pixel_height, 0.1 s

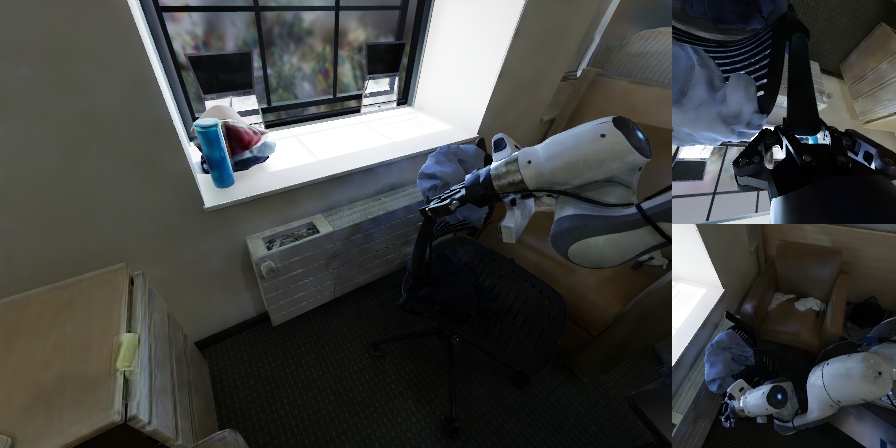R 232 388 514, -51 72 48, -69 -1 -72, 54. Camera 488, 1 65 76, 100 -1 0

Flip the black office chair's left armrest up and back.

R426211084500500500461
